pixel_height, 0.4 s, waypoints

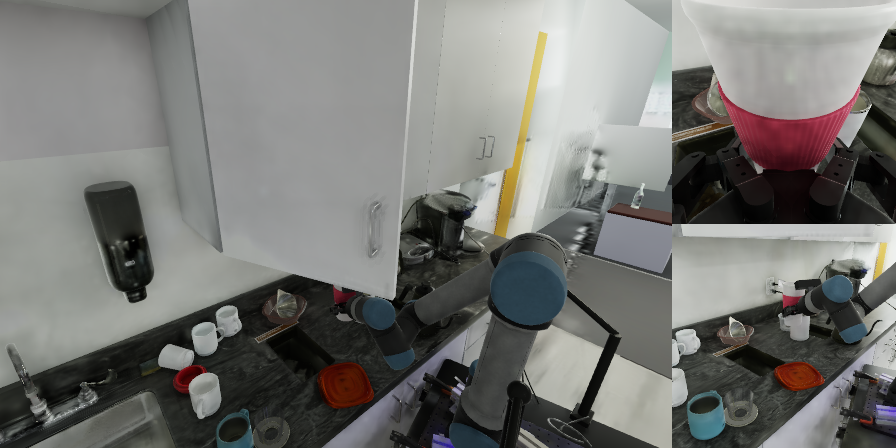R 35 661 927, -27 50 83, 95 0 31, 73. Camera 852, 0 37 93, 100 0 0

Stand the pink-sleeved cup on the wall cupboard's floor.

R345255384500493500460
